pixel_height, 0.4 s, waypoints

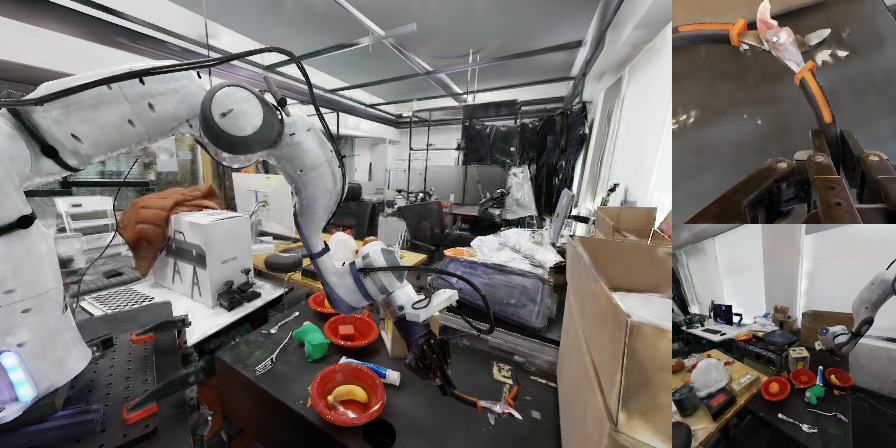R 236 458 490, 45 73 -51, -81 9 -58, 15. Camera 558, 0 20 98, 100 0 0

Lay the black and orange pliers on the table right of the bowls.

R460413051495485504485
